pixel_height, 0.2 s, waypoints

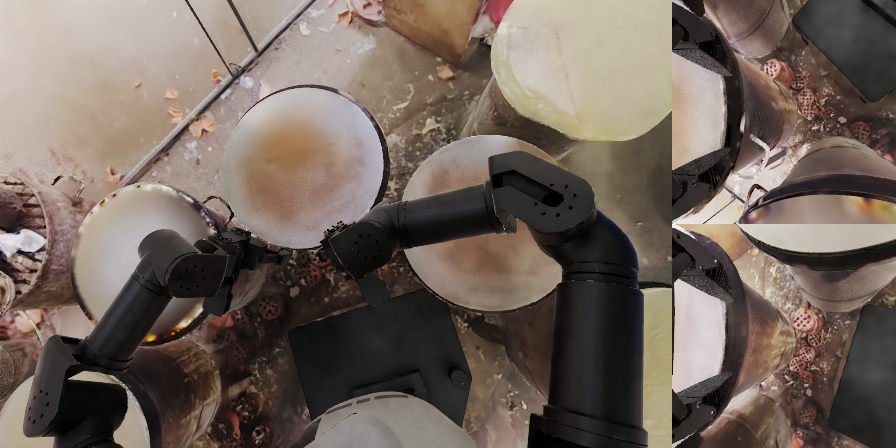R -84 951 85, -9 97 20, -84 3 -54, 92. L -270 955 70, 10 97 20, -92 1 39, 92. Camera 967, -11 99 11, 99 11 0

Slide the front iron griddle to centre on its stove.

R342223026504502502500 L271229028507499498500
